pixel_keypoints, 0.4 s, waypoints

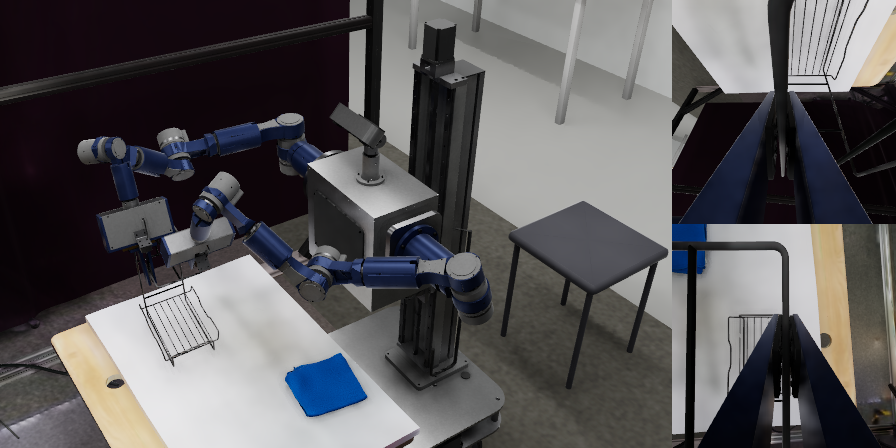R -423 123 1815, 19 95 27, -88 28 -38, 4. L -335 88 1865, -24 37 90, -88 32 -36, 4. Base. Head 0 48. Camera 1402, 0 -83 -56

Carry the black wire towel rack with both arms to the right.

R303510502320582501313586503 L362532502355561503362557501 B500500500 E500499
